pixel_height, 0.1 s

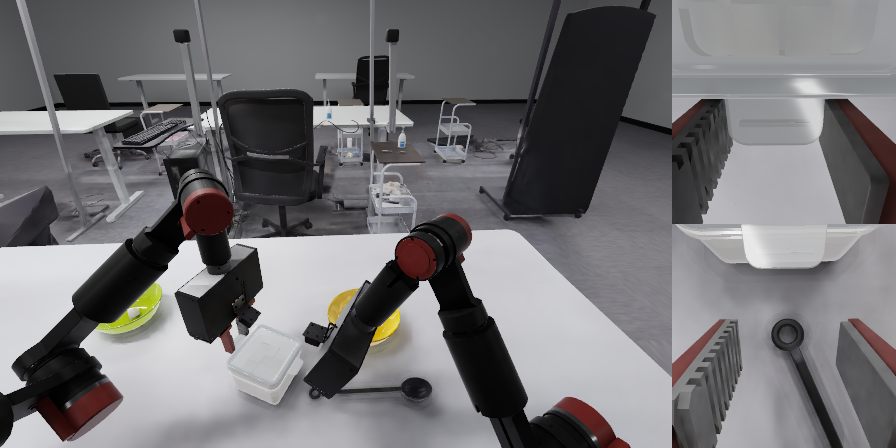R -27 466 332, -40 90 18, 40 0 92, 36. L -180 468 395, 2 100 -1, -39 -1 -92, 32. Base. Camera 541, 0 50 86, 100 0 0

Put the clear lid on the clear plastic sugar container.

R319369075500500500501 L236338073500500500468 B500500500
